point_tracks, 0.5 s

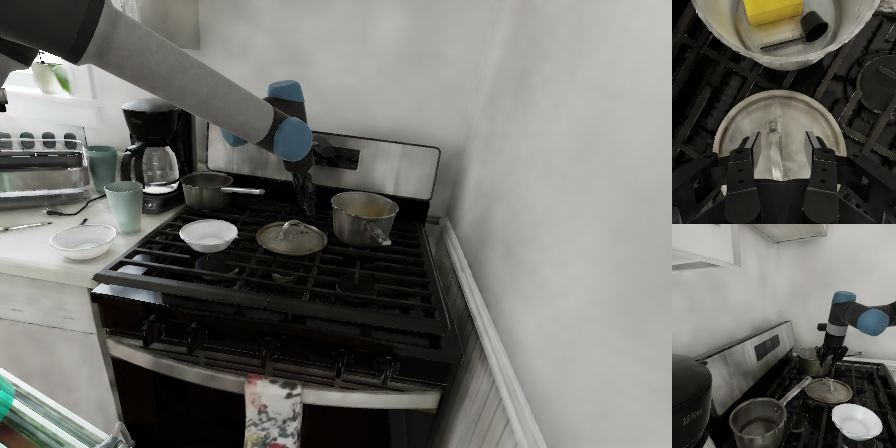R -76 -52 940, 12 82 55, 39 47 -79, 40. Camera 498, 11 -90 -42
0: (298.7, 161.7, 0.874)
1: (303.1, 199.2, 0.964)
2: (310.7, 209.0, 0.916)

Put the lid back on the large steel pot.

0: (283.3, 163.8, 0.874)
1: (289.5, 201.6, 0.963)
2: (299.5, 210.0, 0.918)
